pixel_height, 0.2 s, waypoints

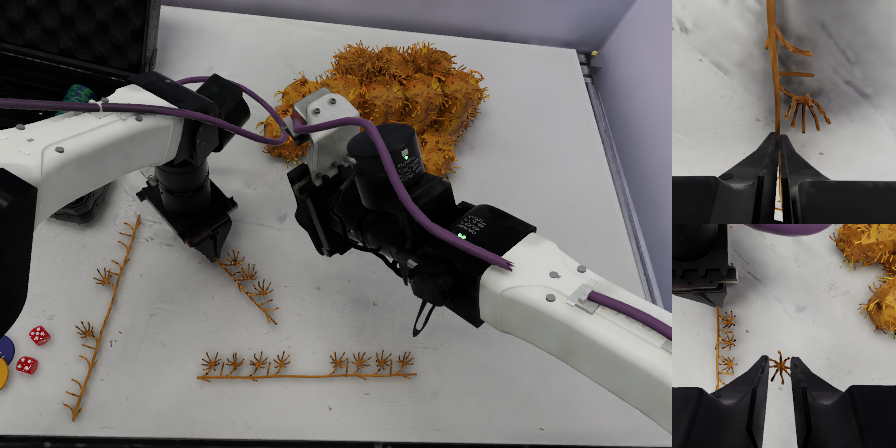R 43 561 322, -52 60 60, 75 -1 66, 17. L -79 696 329, -2 100 -1, 73 2 69, 3. Camera 717, 11 87 48, 99 -13 0

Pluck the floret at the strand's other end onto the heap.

R347144195498501497485 L209252019499499498497
